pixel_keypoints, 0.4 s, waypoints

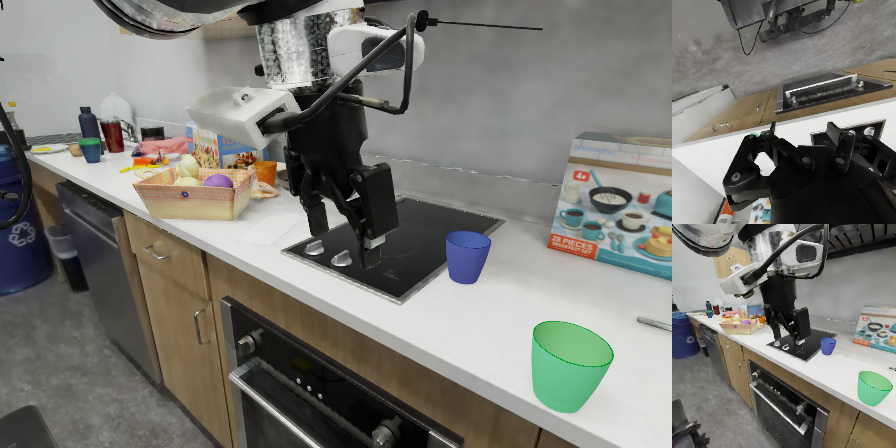R 8 27 400, 13 88 45, -56 -31 77, 88. Camera 351, 0 -93 -37

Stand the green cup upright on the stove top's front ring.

R658451468721643459638567490
